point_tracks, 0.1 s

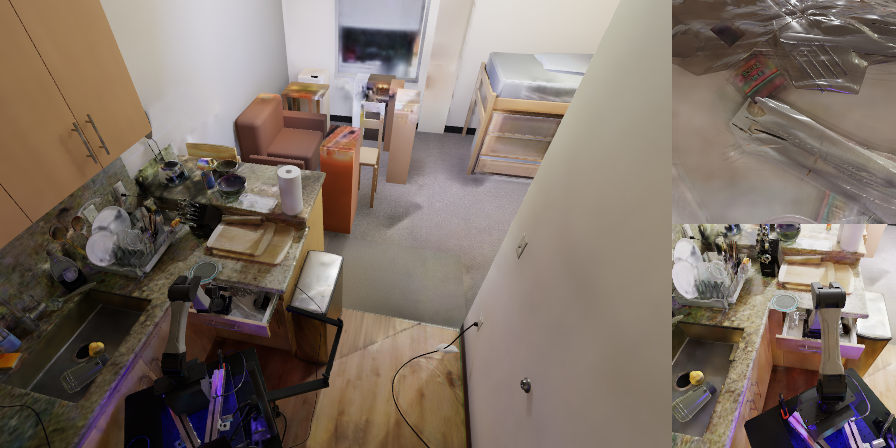R -603 473 1837, 16 14 98, 98 13 -18, 51. Camera 1499, 0 -73 -68
0: (214.1, 313.4, 1.719)
1: (219.4, 309.6, 1.843)
2: (231.4, 311.9, 1.830)

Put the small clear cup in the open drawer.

0: (214.5, 311.4, 1.722)
1: (220.5, 306.8, 1.845)
2: (230.7, 308.7, 1.836)
